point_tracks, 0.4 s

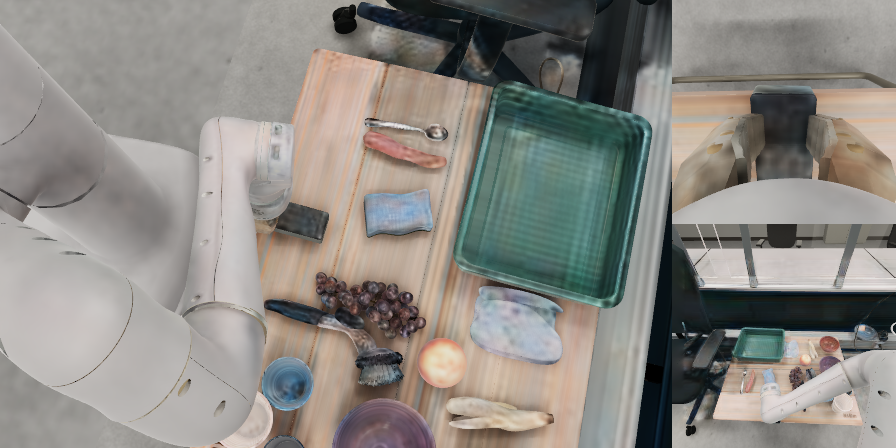R -110 -21 1145, -1 28 96, 28 -92 27, 54. Camera 1126, 0 -28 -96
0: (264.4, 188.5, 1.030)
1: (264.6, 231.9, 1.135)
2: (277.7, 192.0, 1.155)

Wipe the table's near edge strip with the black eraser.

0: (285.7, 118.5, 1.062)
1: (286.4, 160.4, 1.171)
2: (294.2, 134.9, 1.184)
